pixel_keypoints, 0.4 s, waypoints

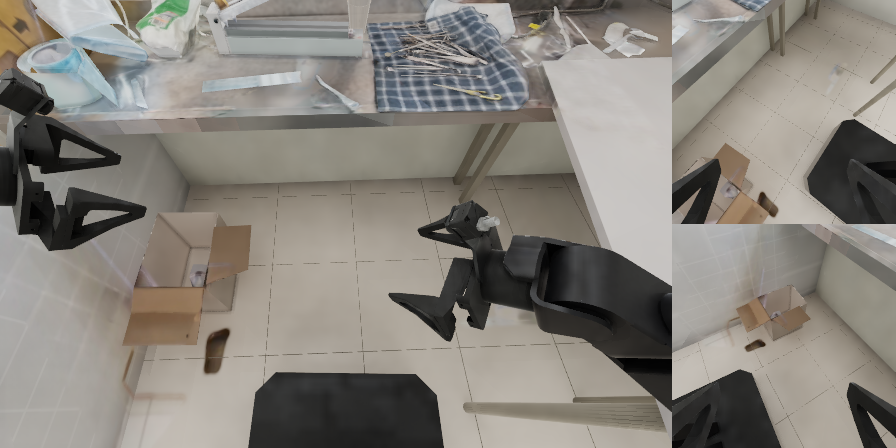R 100 51 384, -73 -5 68, 47 -76 44, 99. L -261 -49 363, 60 -4 80, 59 69 -41, 99. Base. Camera 503, -1 -51 -86

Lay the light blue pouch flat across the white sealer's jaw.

R684584500561617503591508498 L137426500 B520503500
